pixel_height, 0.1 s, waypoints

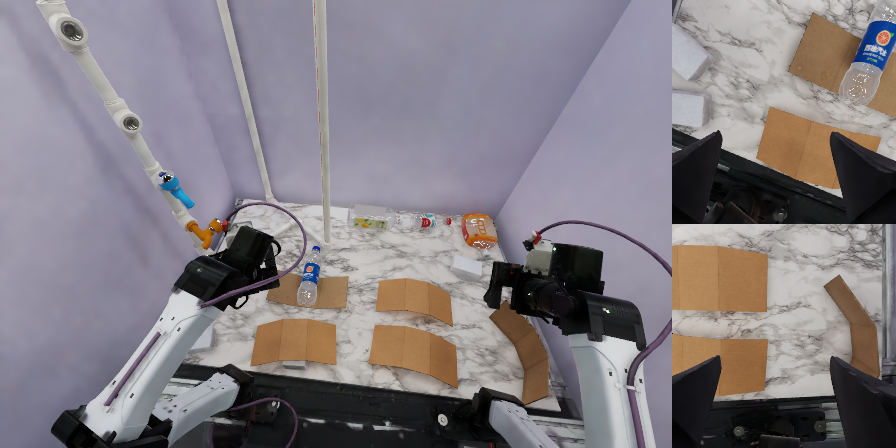R 414 581 312, 10 75 66, 99 1 -17, 89. L -205 596 360, -22 73 65, 96 3 29, 89. Camera 851, 1 73 69, 100 -2 0

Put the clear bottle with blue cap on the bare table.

R487316221489506503500 L269278212494509497500
